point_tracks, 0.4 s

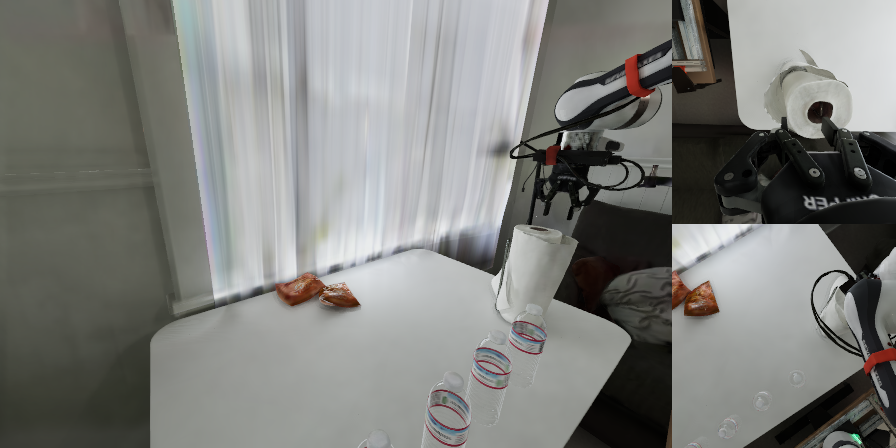R 621 -27 754, -1 95 31, -58 -25 77, 51. Camera 533, 1 -96 -30
0: (569.6, 170.8, 0.718)
1: (573.9, 217.2, 0.727)
2: (543.1, 211.5, 0.782)

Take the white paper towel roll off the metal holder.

0: (569.0, 171.0, 0.719)
1: (573.8, 217.3, 0.727)
2: (542.8, 211.7, 0.783)
